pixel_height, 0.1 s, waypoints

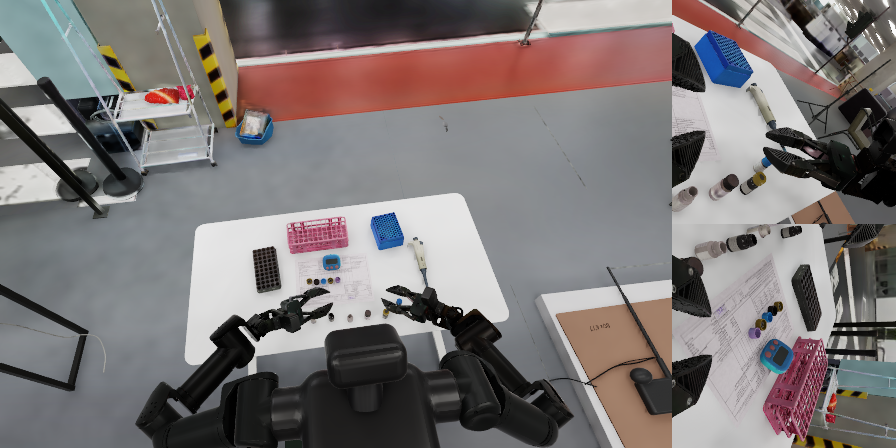R 143 1273 509, -79 37 49, 52 -1 85, 35. L -57 1193 470, 82 34 46, 21 58 -79, 35. Camera 1366, -2 84 54, 100 3 0

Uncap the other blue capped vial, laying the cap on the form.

R395302084501504500501 L329298170559524533499
